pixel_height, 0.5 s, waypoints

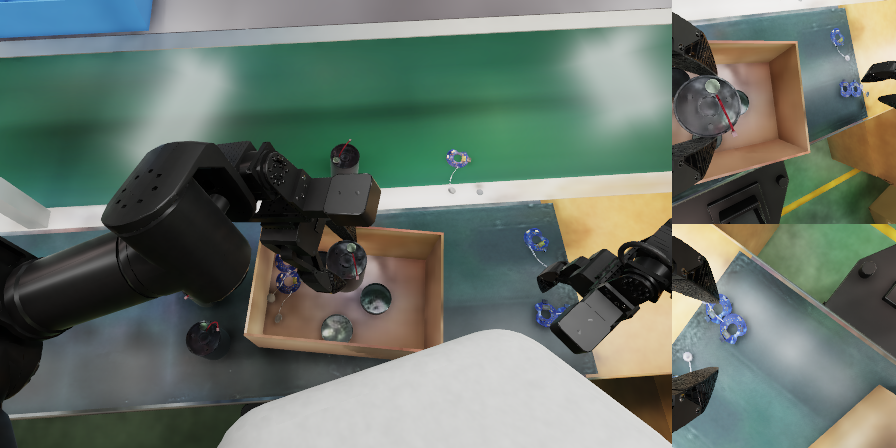R 373 739 154, 1 100 0, -64 0 77, 65. L 16 627 194, 47 88 -11, -24 0 -97, 58. Camera 861, 0 93 38, 100 0 0

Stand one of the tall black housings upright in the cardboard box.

R589311082500526500499 L347262234500500500493
